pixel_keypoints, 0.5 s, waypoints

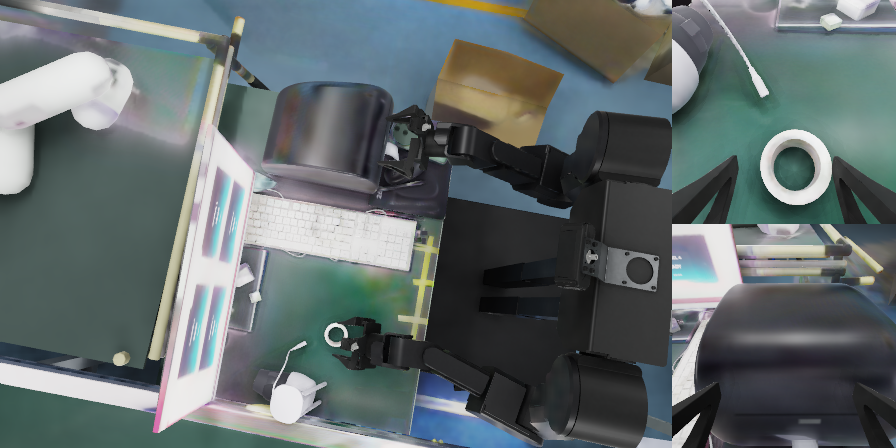R 112 -181 1097, -91 -11 40, 19 -97 17, 99. L 9 274 1194, -80 -2 60, 14 -98 16, 71. Camera 1260, 1 -15 -99

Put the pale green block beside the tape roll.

L475592486433576485442638486
